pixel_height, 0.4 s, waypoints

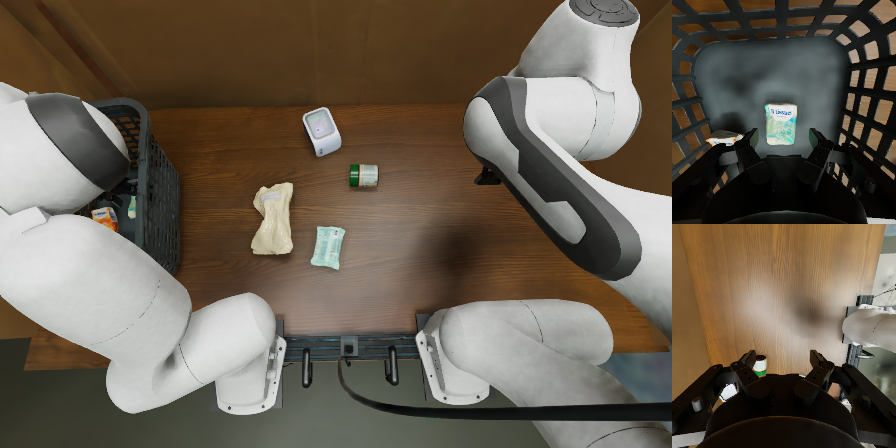R 285 575 340, 0 100 2, 2 2 -100, 85. L -562 832 361, 3 99 -12, 100 -2 10, 78. Camera 907, 0 94 33, 100 0 0

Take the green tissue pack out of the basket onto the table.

L140207040502501502496
